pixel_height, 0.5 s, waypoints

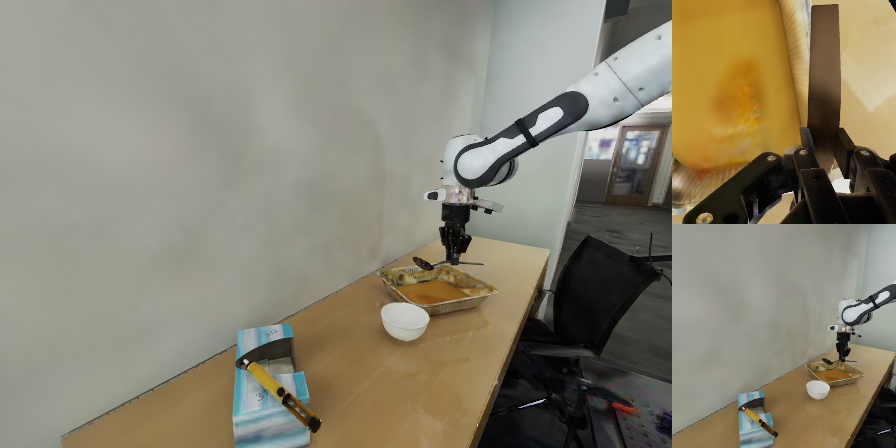R 343 292 791, 3 100 -3, 12 -3 -99, 24. Camera 475, 0 23 97, 100 -1 0

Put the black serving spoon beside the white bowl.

R464274176503460503476
